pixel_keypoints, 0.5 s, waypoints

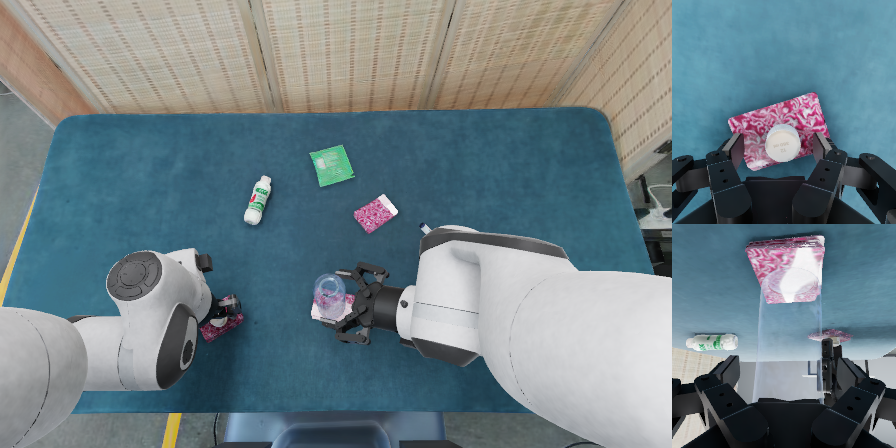R -7 139 753, -81 -5 58, -31 88 -36, 85. L -247 191 807, 3 38 92, 97 -24 7, 62. Camera 843, -3 -38 -92

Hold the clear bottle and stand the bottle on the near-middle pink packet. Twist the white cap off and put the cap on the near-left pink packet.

R559627487511571490494654487 L357620482398629485358644485
